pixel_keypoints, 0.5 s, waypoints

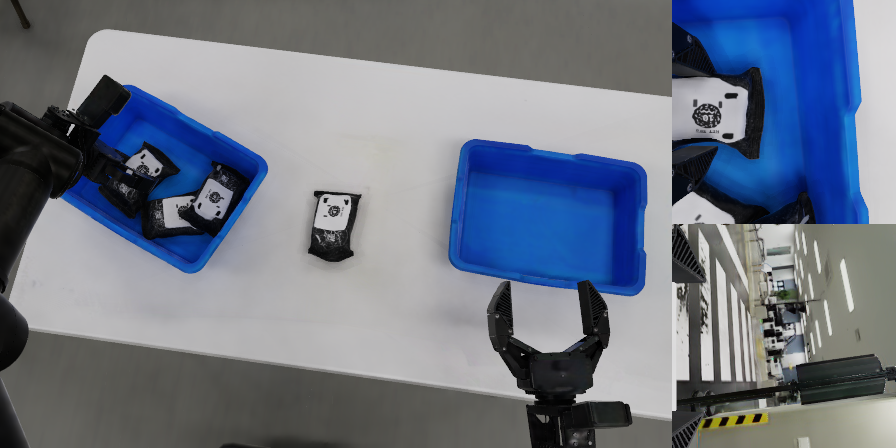R 274 60 862, -3 -97 22, 99 0 13, 103. L -351 -90 1172, 29 12 95, 77 56 -31, 60. Camera 1110, 0 -32 -95

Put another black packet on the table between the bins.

L267387403313408425293393409
